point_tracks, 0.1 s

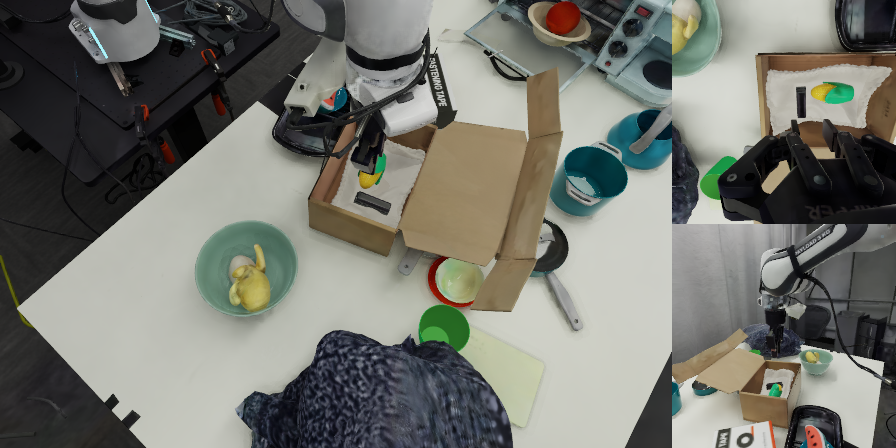R 57 -102 726, 0 44 90, 37 -83 41, 34. Camera 790, 0 -45 -89
0: (378.1, 108.0, 0.618)
1: (366.2, 172.6, 0.715)
2: (378.0, 145.7, 0.737)

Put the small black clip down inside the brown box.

0: (376.9, 108.5, 0.622)
1: (364.5, 173.0, 0.718)
2: (376.3, 146.7, 0.740)
